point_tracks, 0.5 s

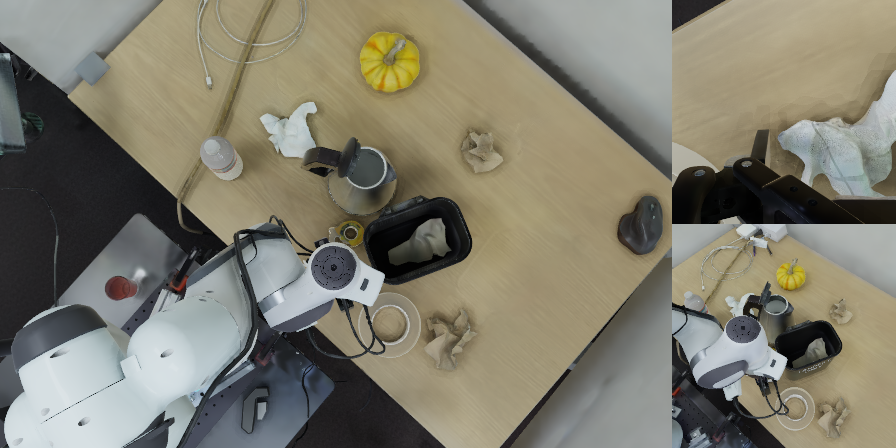R -5 106 1326, -1 11 99, -37 -93 10, 88. Camera 1354, 0 -10 -99
0: (334.1, 273.6, 1.207)
1: (343.0, 300.1, 1.321)
2: (323.9, 251.3, 1.331)

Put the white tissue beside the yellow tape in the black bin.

0: (334.0, 275.3, 1.214)
1: (340.4, 291.4, 1.330)
2: (328.0, 262.2, 1.337)
